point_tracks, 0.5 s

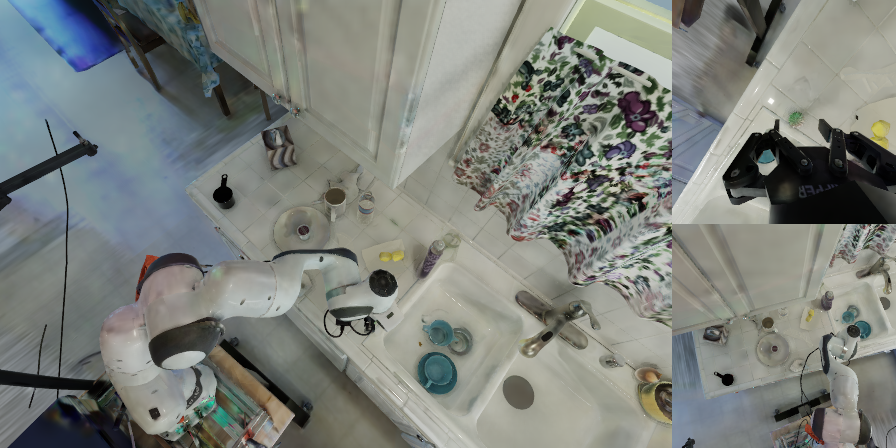R 105 292 1134, -1 46 89, 11 -88 45, 70. Camera 1438, 0 -45 -89
0: (372.2, 305.2, 1.027)
1: (367.6, 328.6, 1.113)
2: (369.4, 300.8, 1.154)

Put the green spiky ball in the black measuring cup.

0: (374.9, 308.9, 1.072)
1: (370.3, 331.1, 1.159)
2: (372.0, 304.3, 1.199)
